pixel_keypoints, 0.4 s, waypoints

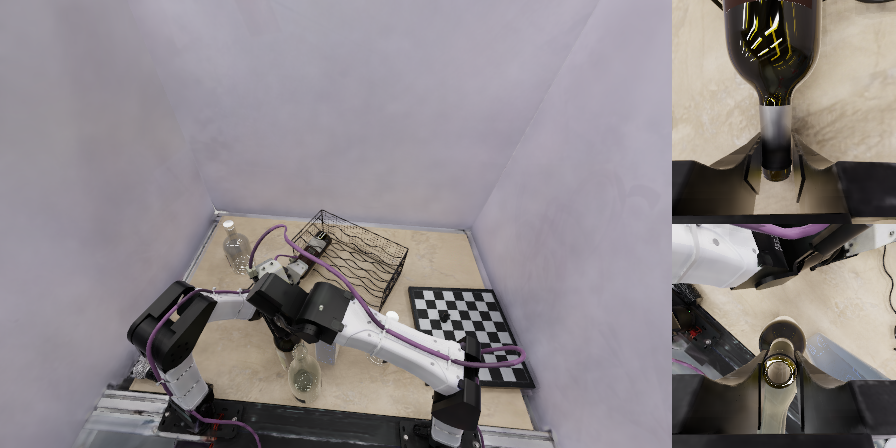R -123 227 620, -44 19 88, 77 -44 47, 28. L -183 233 946, 17 -5 98, 82 56 -12, 27. Camera 873, 3 -70 -72

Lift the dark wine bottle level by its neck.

R458647485441643500448635478 L438607511454593511451589508
